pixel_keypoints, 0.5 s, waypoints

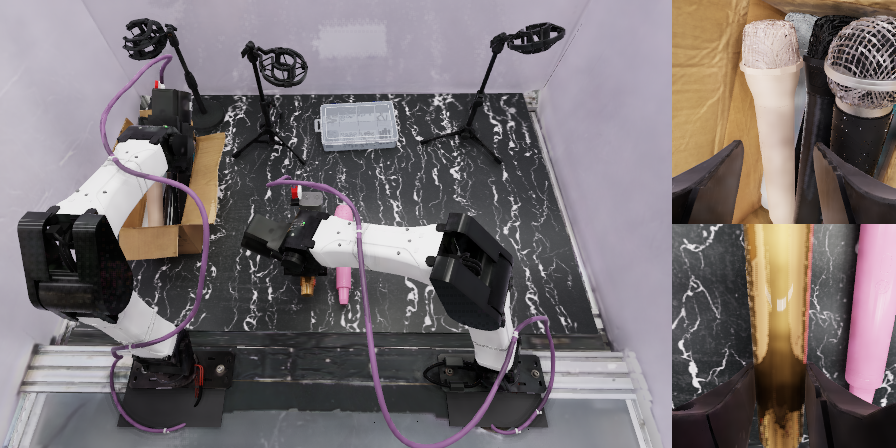R -58 82 829, 2 -3 100, 100 0 -2, 32. L -380 -130 854, -52 -15 84, 85 4 53, 51. Camera 834, -2 -49 -87

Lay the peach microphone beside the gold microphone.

R468571502469556501479556502 L330402501336400497304396501
